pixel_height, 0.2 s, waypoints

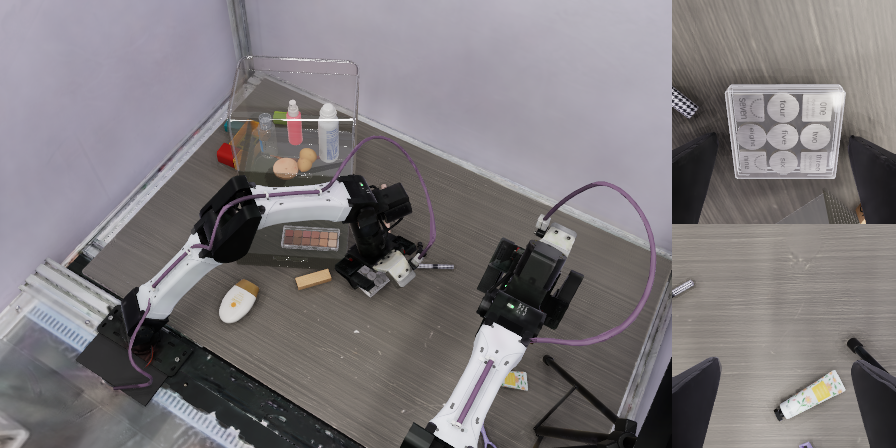R 329 990 505, 40 64 65, 86 0 -52, 88. L 77 1194 651, 28 91 -30, -73 0 -68, 88. Camera 1215, 0 84 54, 100 0 0

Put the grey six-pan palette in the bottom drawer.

R524290226500500500501 L372274018500499501501
